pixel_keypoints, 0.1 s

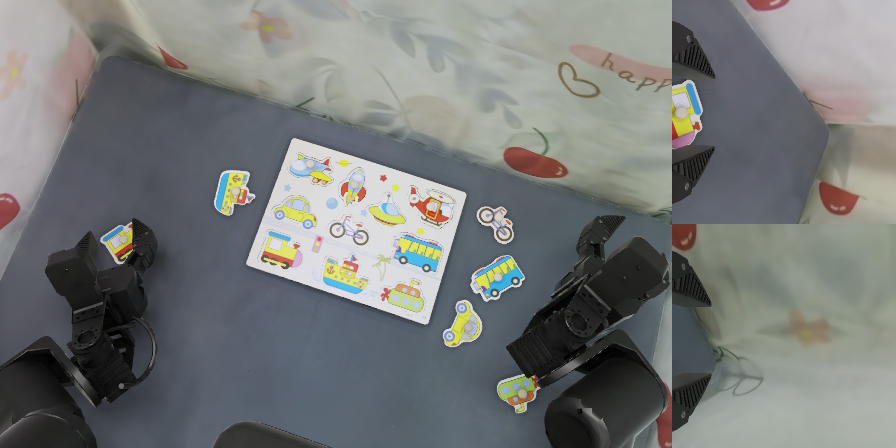R 401 25 878, 63 -43 65, 68 71 -18, 63. L -334 15 990, -23 -57 79, 96 -28 8, 63. Camera 1015, 0 -24 -97

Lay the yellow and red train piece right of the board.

R765593500773493501822563500 L278591500306504500255525500
